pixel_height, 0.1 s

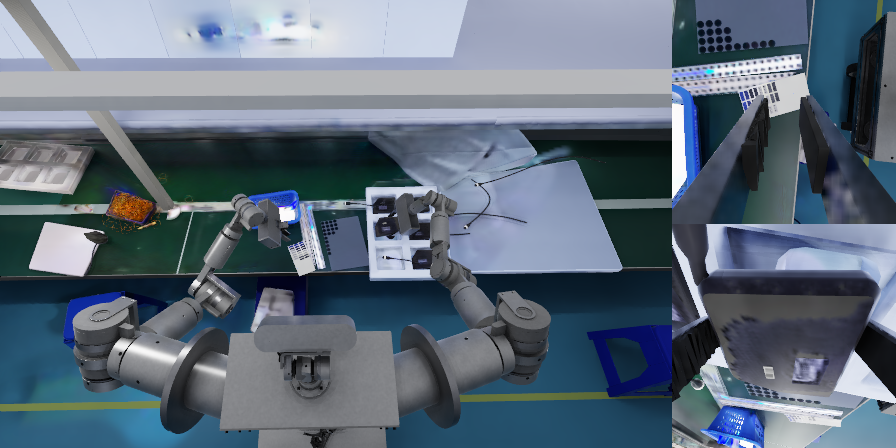R 277 1467 813, -35 93 10, 12 16 -98, 85. L -182 1297 662, 42 91 4, 11 0 -99, 18. Camera 1563, 1 87 49, 100 -1 0

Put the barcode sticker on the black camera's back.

R393225091500500500459 L287237266500500500501
